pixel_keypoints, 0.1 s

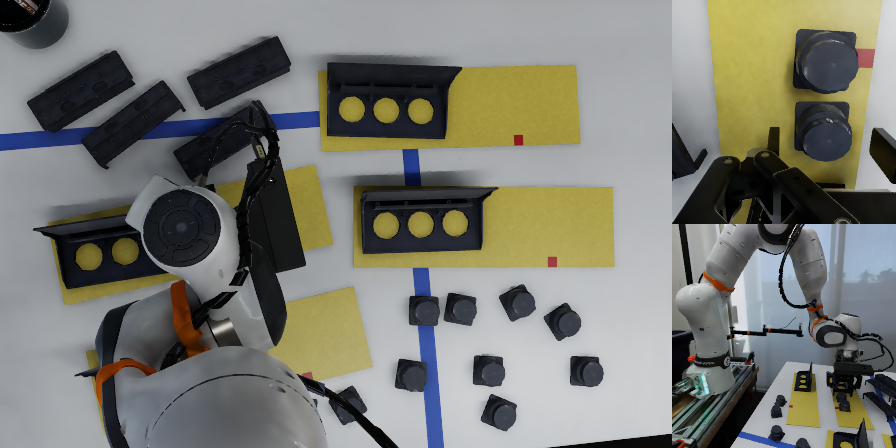R -157 26 928, -6 5 100, 23 97 -4, 70. Camera 966, 6 -5 -100

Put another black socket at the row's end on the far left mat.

R386528460388478465404584465
